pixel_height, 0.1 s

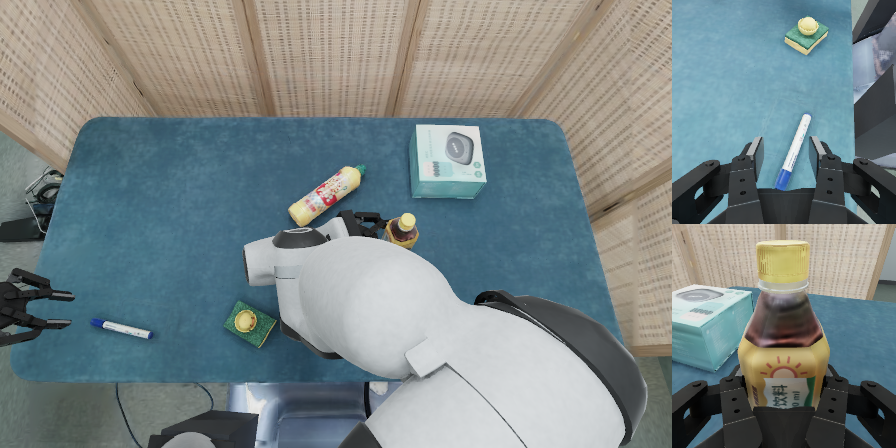R 144 745 253, 89 35 28, 30 -1 -95, 52. L -507 706 93, 64 76 3, 18 -11 -98, 40. Camera 853, 1 93 36, 100 -1 0

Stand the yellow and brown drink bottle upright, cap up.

R398238108500500500533 L061310147500500500499
